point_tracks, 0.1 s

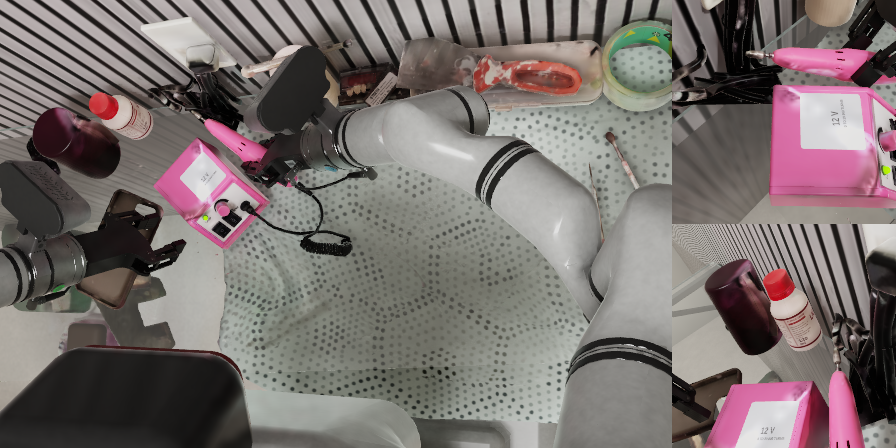R -93 -82 889, -56 1 83, 53 -77 37, 29. L -218 14 897, 50 -18 85, 71 65 -28, 44. Camera 855, -26 -14 -96
0: (312.6, 147.8, 0.790)
1: (249.1, 172.0, 0.880)
2: (271.4, 143.0, 0.898)
10: (84.1, 255.5, 0.795)
11: (177.5, 251.7, 0.888)
12: (144.7, 218.4, 0.906)

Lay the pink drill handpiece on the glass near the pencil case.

0: (308.9, 145.5, 0.791)
1: (246.5, 166.5, 0.881)
2: (262.9, 144.9, 0.895)
10: (86.3, 254.7, 0.795)
11: (180.2, 251.3, 0.887)
12: (147.6, 216.9, 0.905)
